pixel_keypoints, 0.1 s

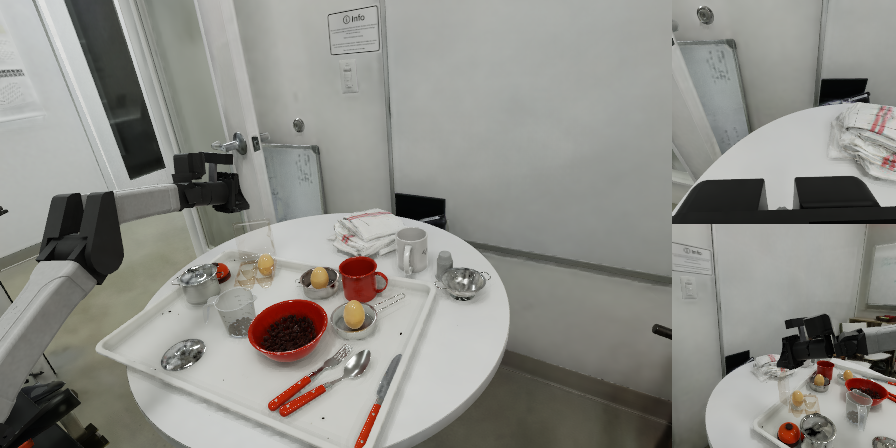R -246 -44 1019, 49 -12 86, 87 15 -48, 0. Camera 560, -12 -89 -43

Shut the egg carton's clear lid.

R376482499408476500413478500
